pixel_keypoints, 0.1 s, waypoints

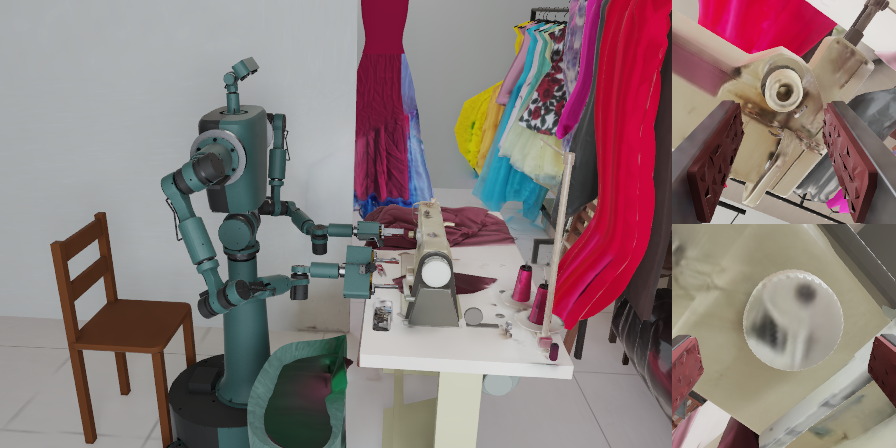R 170 145 1721, 99 4 -11, -9 90 -42, 68. L 219 29 2028, 99 4 -10, 9 18 98, 33. Camera 840, 0 -94 -34

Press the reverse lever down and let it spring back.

R518570501 L529511500563515503563511498
